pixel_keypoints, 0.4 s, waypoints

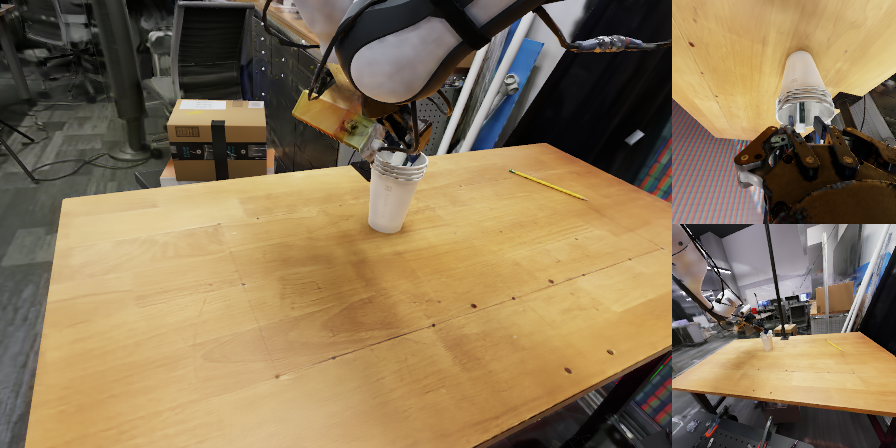R 109 -118 625, 40 46 80, -64 -48 60, 33. Camera 383, 10 -82 -56

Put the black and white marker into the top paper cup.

R546284469583380471556361477
